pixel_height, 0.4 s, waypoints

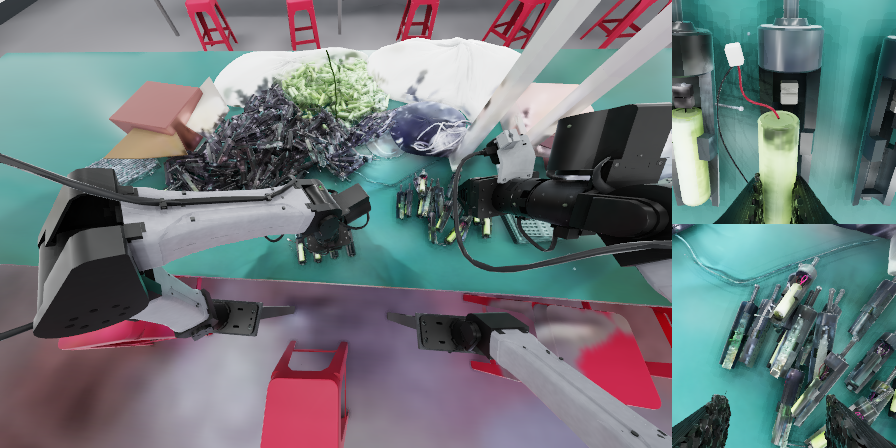R 268 347 220, -10 78 61, 99 -1 16, 46. L -33 519 156, 3 100 2, 98 -3 19, 14. Camera 563, -3 92 39, 100 3 0

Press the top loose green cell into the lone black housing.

R468191216500500500499 L332246047500501498486
